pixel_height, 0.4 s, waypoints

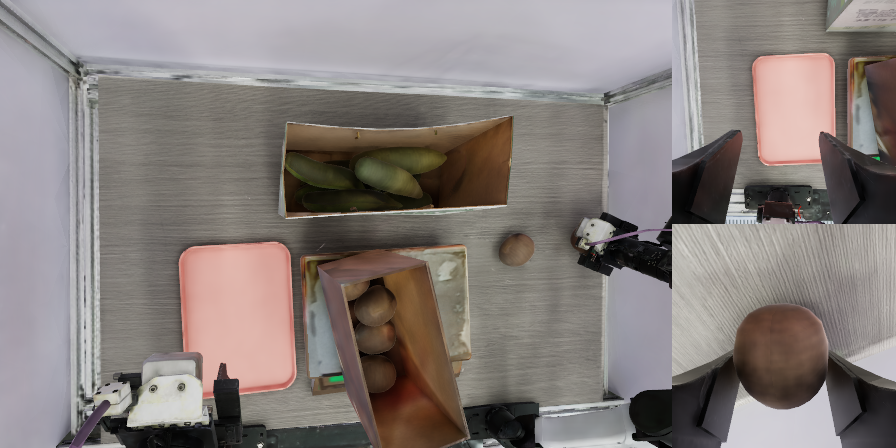R 726 821 -49, -18 95 26, 34 -19 92, 65. L -85 472 -170, 0 75 66, 100 0 0, 65. Camera 852, 17 99 -1, 99 -17 0

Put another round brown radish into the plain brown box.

R608245078499500500460 L190373380500500500501
